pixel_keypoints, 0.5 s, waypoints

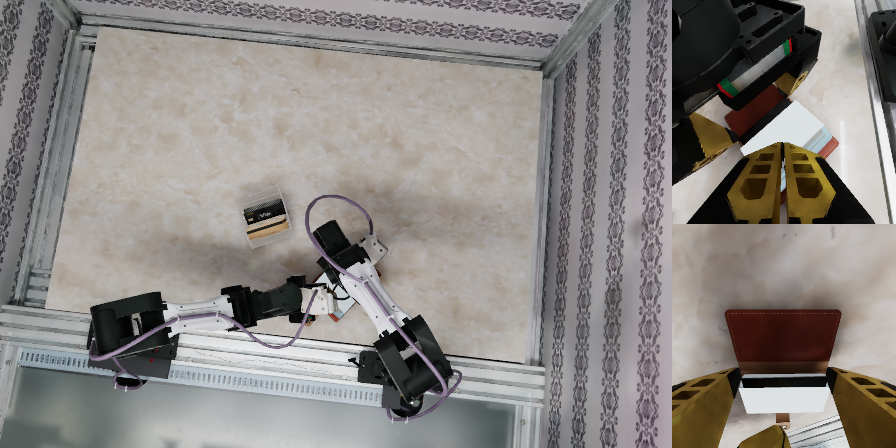R 29 119 1424, 2 17 98, 74 66 -13, 84. L -20 155 1399, 76 -7 65, 10 99 -2, 0. Camera 1451, 0 -18 -98

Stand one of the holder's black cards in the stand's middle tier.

R513571500497556500529600500 L447617512491613512490599512
